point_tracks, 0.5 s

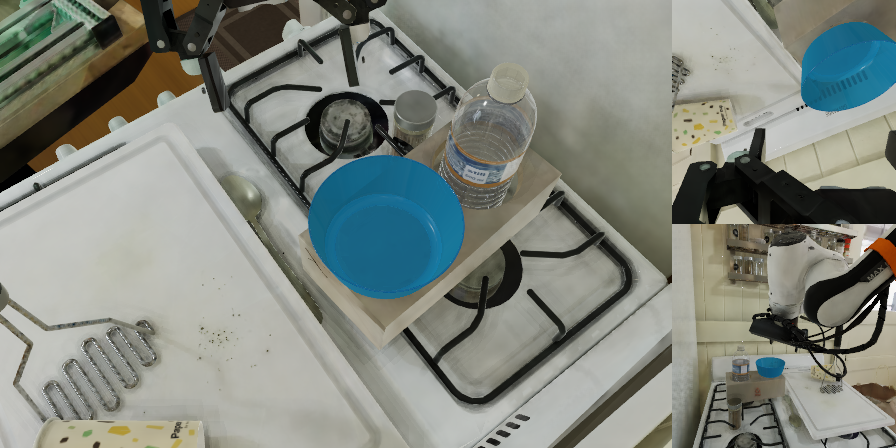R -32 -85 392, 20 88 43, 98 -15 -14, 87. Camera 548, -1 -46 -89
0: (239.5, -101.6, 0.341)
1: (212.7, 112.6, 0.400)
2: (365.9, 83.4, 0.385)

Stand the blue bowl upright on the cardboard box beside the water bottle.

done
